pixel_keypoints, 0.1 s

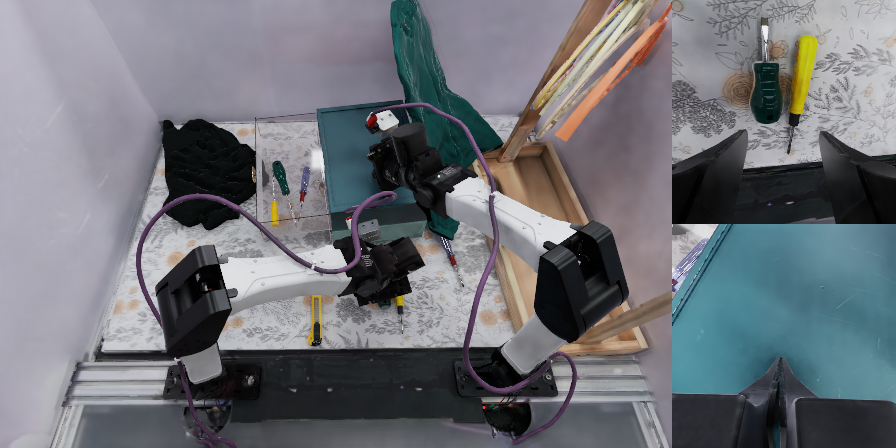R 89 -117 852, -43 -34 84, 85 -48 24, 0. L 107 143 811, 23 11 97, 93 -30 -19, 56. Camera 853, -3 -52 -85

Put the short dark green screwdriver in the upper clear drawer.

R570455514537443518545437519 L542607511565597510529611509
